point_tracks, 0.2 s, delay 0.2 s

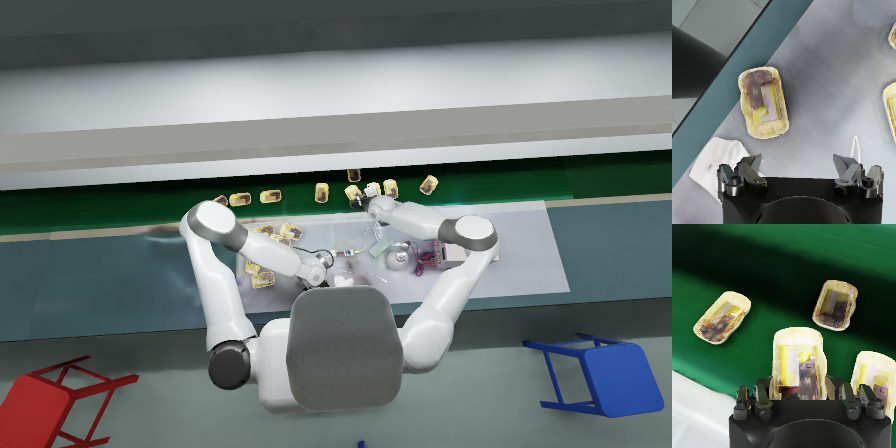R 91 -113 1428, -26 -19 95, 88 -45 15, 58. L -75 228 1288, 0 31 95, -67 -71 23, 82. Camera 1374, -1 -32 -95
0: (365.8, 202.0, 1.315)
1: (348.8, 202.5, 1.423)
2: (364.0, 194.8, 1.434)
10: (315.4, 276.2, 1.174)
11: (309.0, 271.3, 1.300)
12: (325.6, 290.4, 1.277)

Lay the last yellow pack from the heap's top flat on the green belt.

0: (363.0, 201.6, 1.340)
1: (351.3, 197.5, 1.453)
2: (364.2, 195.0, 1.457)
10: (317.2, 284.7, 1.172)
11: (308.5, 281.6, 1.294)
12: (326.4, 299.6, 1.272)
